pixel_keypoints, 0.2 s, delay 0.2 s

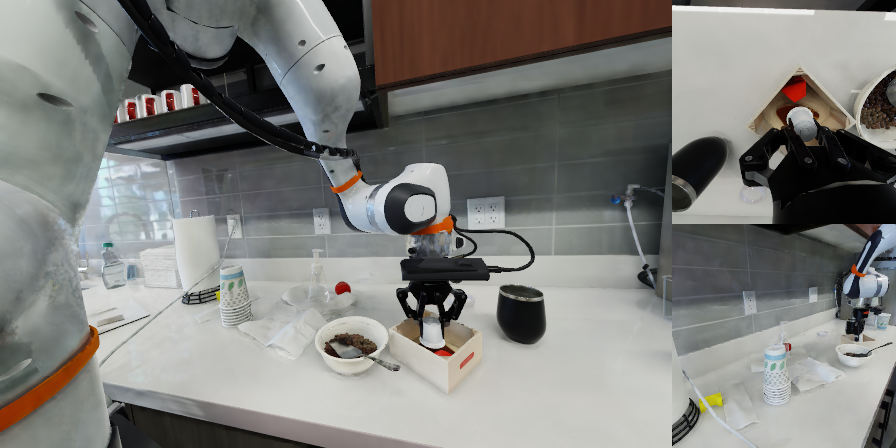R 203 227 475, 8 99 10, -97 6 25, 36. Camera 350, -8 -99 -11

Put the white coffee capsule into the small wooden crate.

R594587511601668523591666504
